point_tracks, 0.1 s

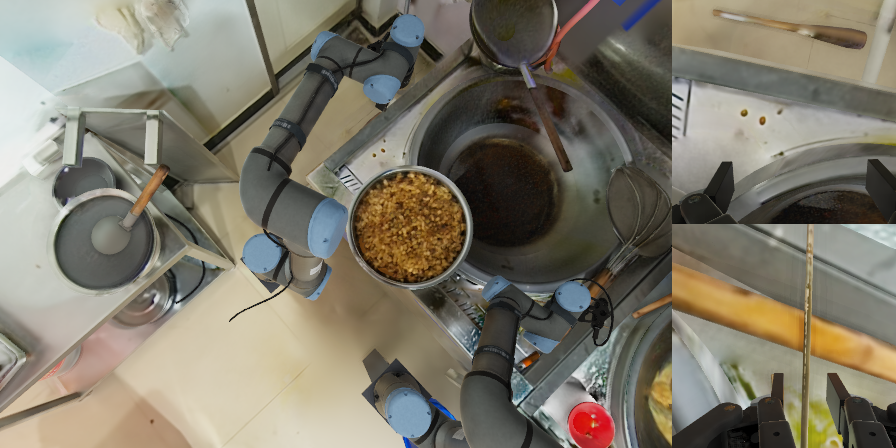R 713 275 1261, 41 32 86, -33 93 -19, 31. L 167 -378 1207, 1 19 98, 58 -80 15, 87. Camera 1380, 0 -19 -98
0: (566.4, 306.2, 1.158)
1: (564.9, 303.8, 1.266)
2: (561.3, 319.4, 1.257)
10: (397.1, 76.1, 1.090)
11: (401.4, 84.7, 1.215)
12: (381.4, 111.6, 1.200)

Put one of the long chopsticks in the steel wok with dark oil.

0: (566.6, 308.9, 1.182)
1: (558.9, 304.4, 1.297)
2: (555.3, 319.6, 1.288)
10: (397.1, 76.0, 1.090)
11: (401.5, 84.7, 1.216)
12: (381.4, 111.6, 1.199)
